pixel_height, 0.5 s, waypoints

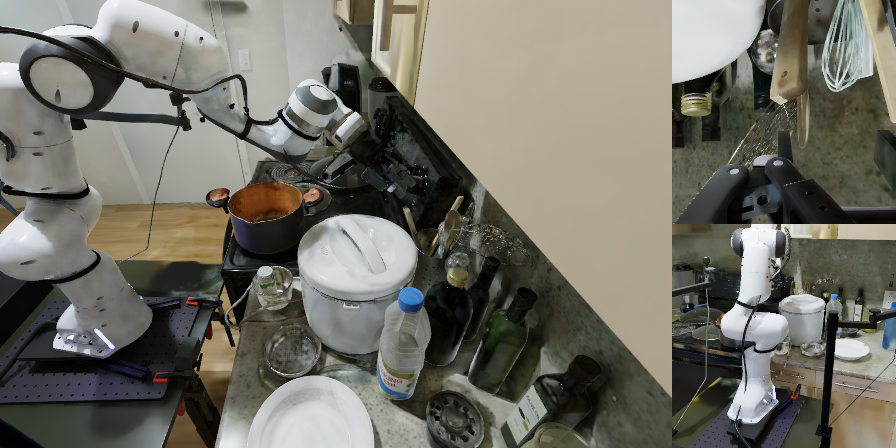R 167 368 641, 71 52 -48, 58 -4 81, 54. Camera 639, 0 59 80, 100 0 0

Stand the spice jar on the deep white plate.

R357193258511494522501
